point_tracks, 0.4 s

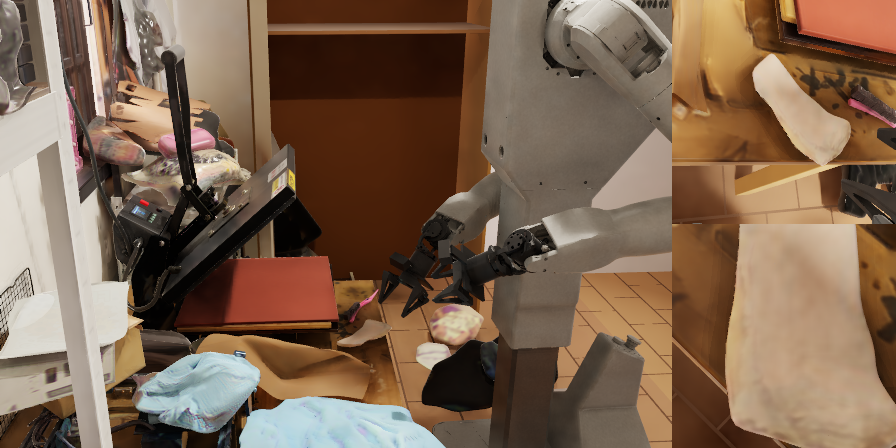R 139 198 1628, -55 82 -16, -71 -37 60, 69. L 211 131 1395, -71 39 58, 7 -79 61, 55. Base. Camera 819, 0 -94 -34
0: (419.8, 264.8, 1.647)
1: (407.6, 314.2, 1.602)
2: (379.5, 298.0, 1.655)
10: (486.5, 267.0, 1.325)
11: (437.3, 272.4, 1.418)
12: (438.1, 303.0, 1.372)
base: (0.000, 0.000, 0.000)

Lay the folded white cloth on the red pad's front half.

0: (416.3, 272.7, 1.649)
1: (404.8, 322.8, 1.606)
2: (376.4, 306.0, 1.660)
10: (486.7, 267.1, 1.325)
11: (437.4, 272.5, 1.418)
12: (438.2, 303.0, 1.372)
